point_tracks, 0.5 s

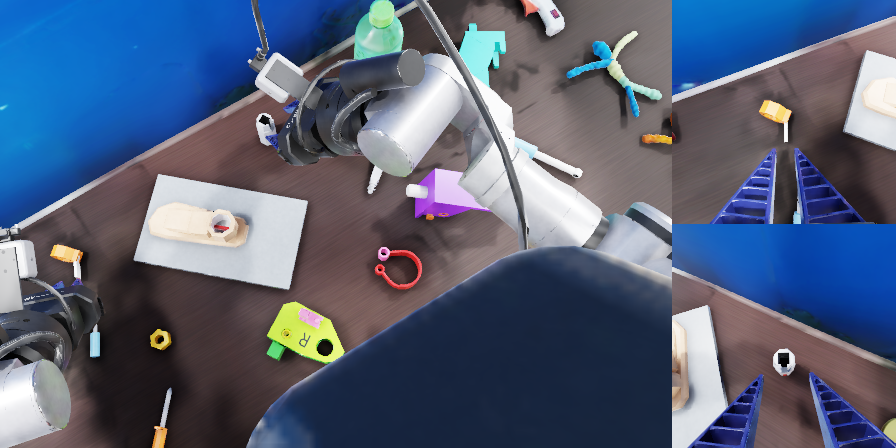R -78 -138 887, -62 -11 78, 48 -84 26, 48. L -350 79 842, -13 -38 91, 98 -19 6, 21. Camera 878, 0 -29 -96
0: (333.1, 122.5, 0.793)
1: (267.1, 143.3, 0.878)
2: (291.8, 104.0, 0.896)
10: (42.3, 333.8, 0.733)
11: (84.3, 281.4, 0.844)
12: (52.9, 287.5, 0.841)

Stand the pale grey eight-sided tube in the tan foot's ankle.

0: (323.1, 123.8, 0.809)
1: (259.1, 144.4, 0.894)
2: (282.4, 105.6, 0.911)
10: (42.9, 333.7, 0.733)
11: (84.6, 281.2, 0.844)
12: (53.4, 287.3, 0.841)
